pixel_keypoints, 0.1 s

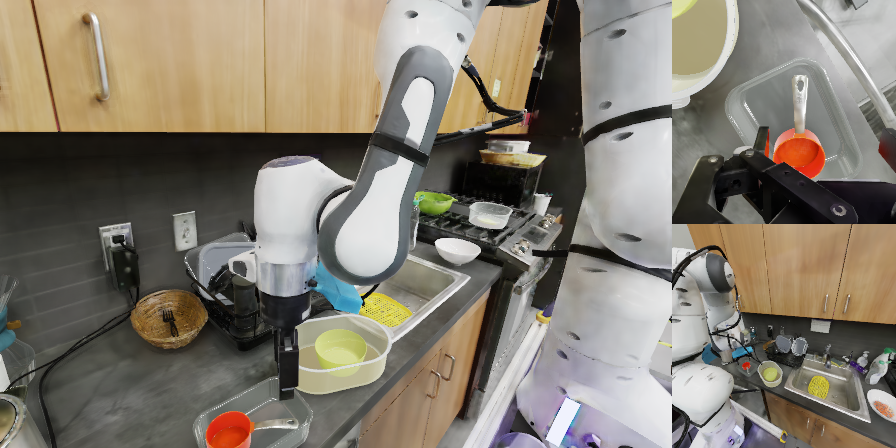R -84 245 523, -6 95 31, 22 31 -92, 88. Camera 547, 6 -95 -32

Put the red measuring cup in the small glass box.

R452626497449689498455763497
